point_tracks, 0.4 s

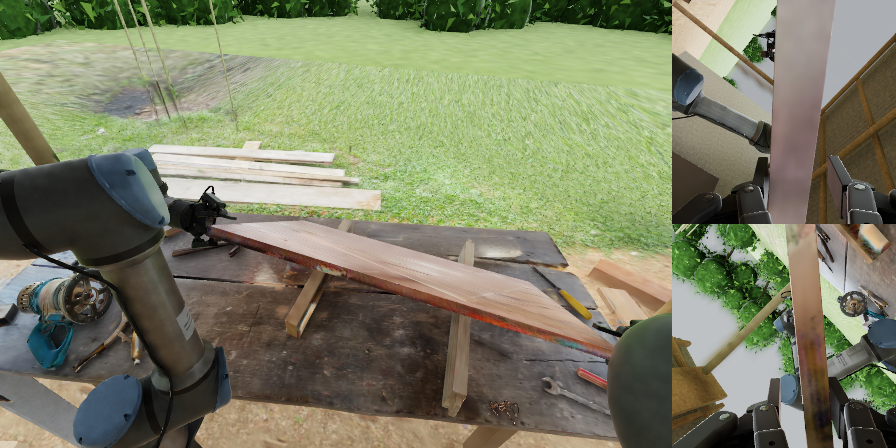R 417 185 493, -87 -30 39, -30 95 5, 33. L -248 9 716, 88 20 -44, 22 -98 -2, 42. Camera 844, 0 -76 -65
0: (699.3, 377.3, 0.446)
1: (604.7, 324.7, 0.491)
2: (593.3, 356.2, 0.494)
10: (192.9, 217.8, 0.768)
11: (231.0, 214.6, 0.716)
12: (225.3, 241.0, 0.716)

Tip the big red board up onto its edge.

0: (700.9, 371.7, 0.446)
1: (605.9, 319.5, 0.491)
2: (594.6, 351.0, 0.494)
10: (193.8, 214.2, 0.767)
11: (232.2, 210.8, 0.715)
12: (226.3, 236.6, 0.714)
